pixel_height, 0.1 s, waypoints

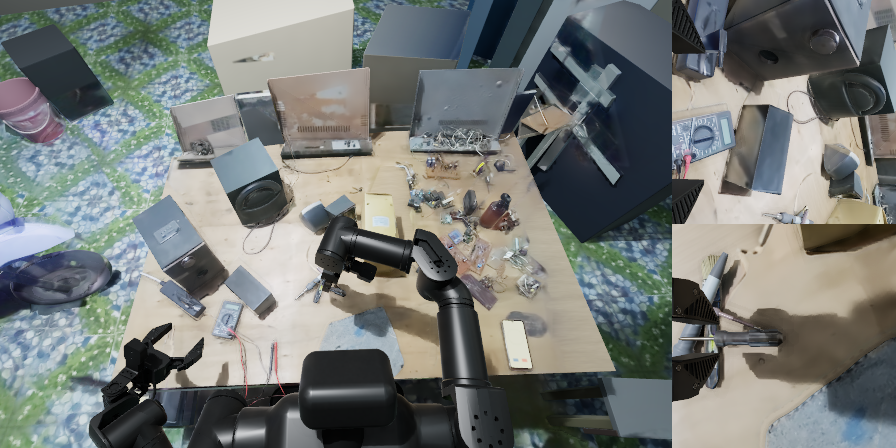R -25 1099 389, -11 99 5, -34 1 -94, 28. L -441 1026 214, 30 58 76, 93 1 -37, 108. Camera 1182, 0 87 49, 100 0 0

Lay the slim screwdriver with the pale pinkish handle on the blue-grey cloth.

R328281085501501501499
